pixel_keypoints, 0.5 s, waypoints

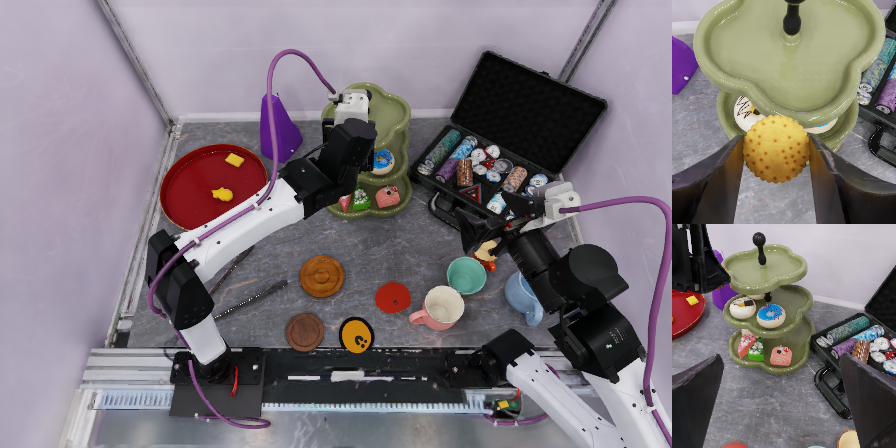R 245 -34 671, -36 -83 43, 93 -31 18, 87. L 34 -163 841, 15 -63 76, 99 8 -13, 45. Camera 954, -3 -49 -87

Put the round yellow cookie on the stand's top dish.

R688565500619484500675455500 L536409504550364506525362500
